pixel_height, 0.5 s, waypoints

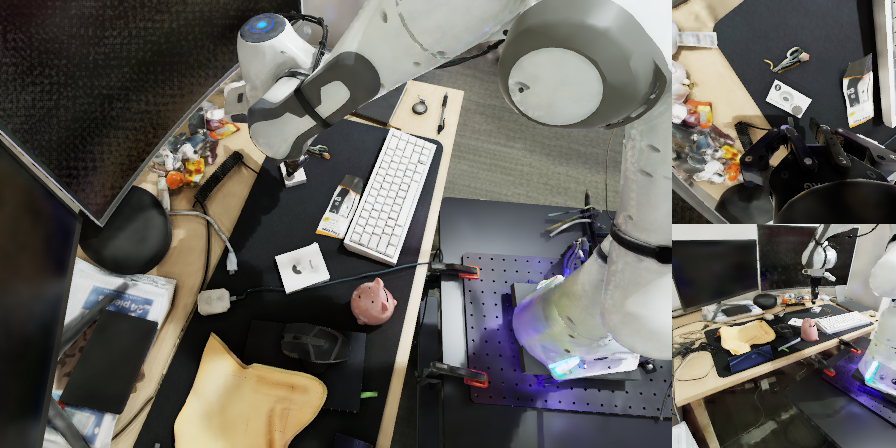R -109 765 536, 0 100 0, 71 0 -71, 35. Camera 839, 0 89 46, 100 0 0

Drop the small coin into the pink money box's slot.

R290167050500481500501
